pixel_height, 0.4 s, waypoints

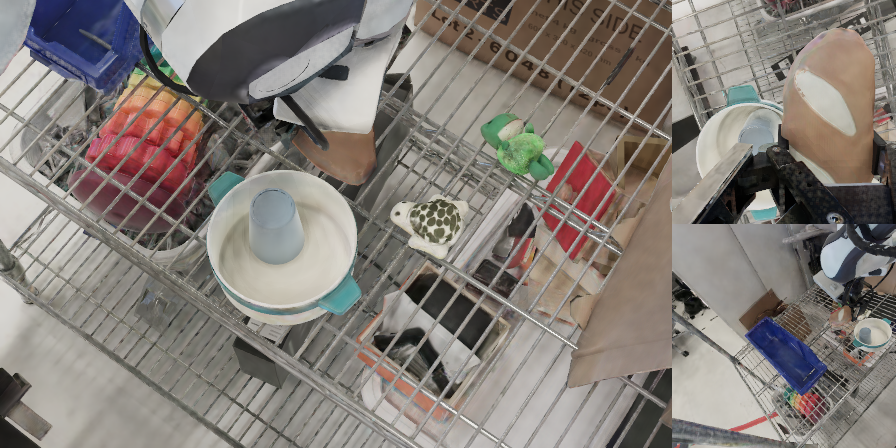R -18 784 451, -11 99 11, 80 2 61, 55. Camera 912, 0 91 41, 100 0 0

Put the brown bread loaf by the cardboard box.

R435295104501483498460
